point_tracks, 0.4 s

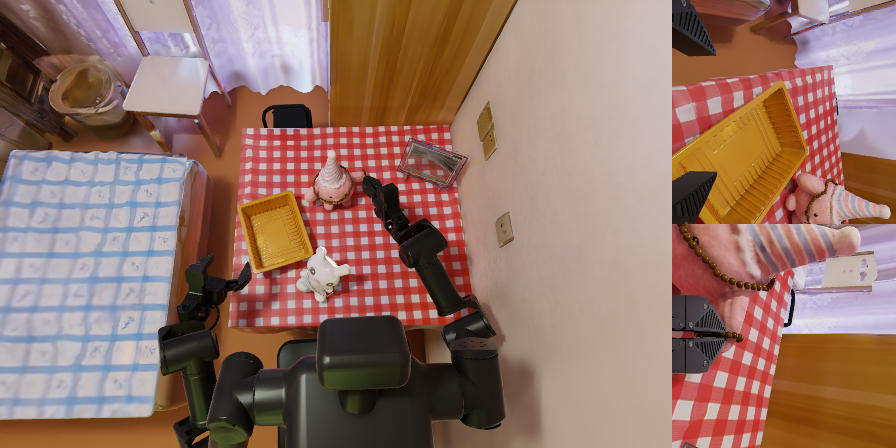R 111 -151 1258, -37 -63 68, 91 -38 15, 5. L -321 105 1112, 18 -54 82, 98 20 -8, 108. Camera 1221, 0 -34 -94
0: (383.3, 201.2, 1.177)
1: (364.3, 182.4, 1.256)
2: (370.7, 179.8, 1.260)
10: (215.1, 283.8, 1.014)
11: (252.4, 262.0, 1.107)
12: (213.2, 253.4, 1.118)

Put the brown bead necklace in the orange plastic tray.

0: (393.3, 197.6, 1.153)
1: (377.6, 177.5, 1.238)
2: (383.1, 176.0, 1.240)
